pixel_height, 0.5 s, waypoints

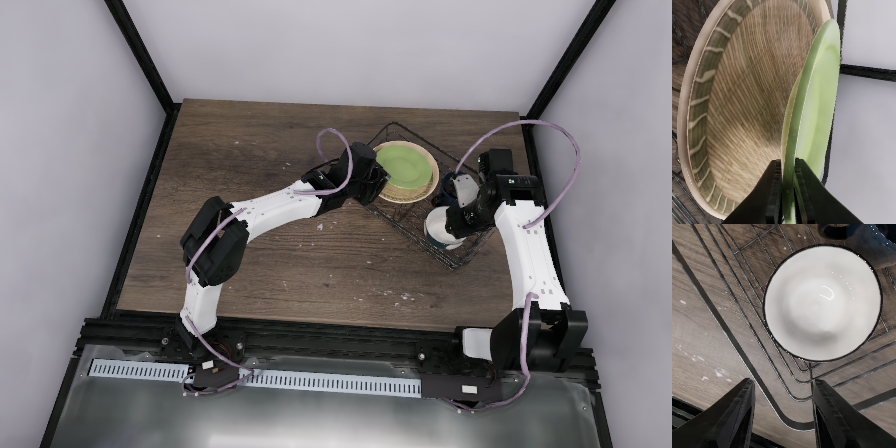R 267 807 408, -16 96 22, 94 8 33, 31. L 118 831 555, 63 57 52, 42 -82 39, 6. Camera 990, 0 89 46, 100 1 0

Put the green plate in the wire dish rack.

R456226183500500500501 L386179148502498499494
